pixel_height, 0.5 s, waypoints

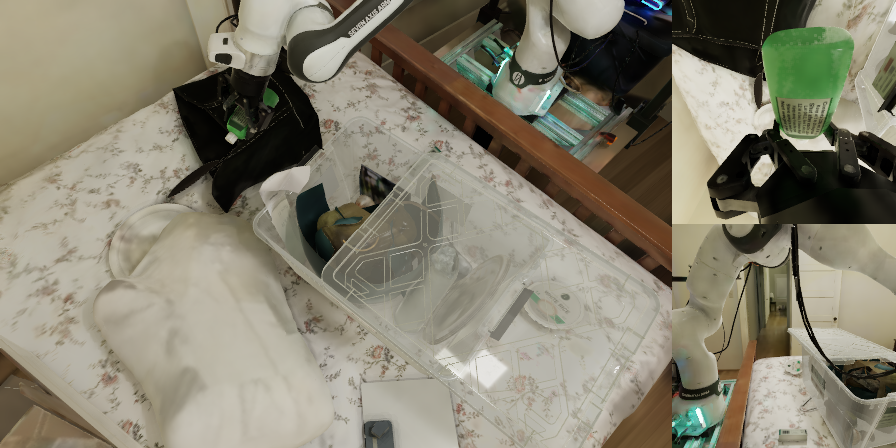R -214 838 666, -32 93 -19, 75 13 -64, 61. Camera 1123, 0 89 45, 100 0 0

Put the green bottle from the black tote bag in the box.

R315131333521512469459
